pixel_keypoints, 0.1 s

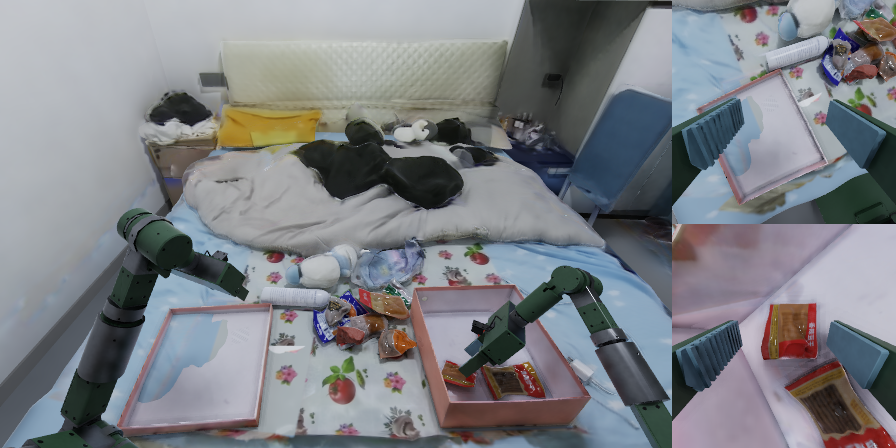R 314 320 753, -49 75 44, 49 -18 85, 79. L -239 142 705, 17 49 85, 92 23 -31, 77. Base. Camera 786, 0 -80 -59

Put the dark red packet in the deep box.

R663628489623692496629662488 L363566500409605502376588499 B500500500
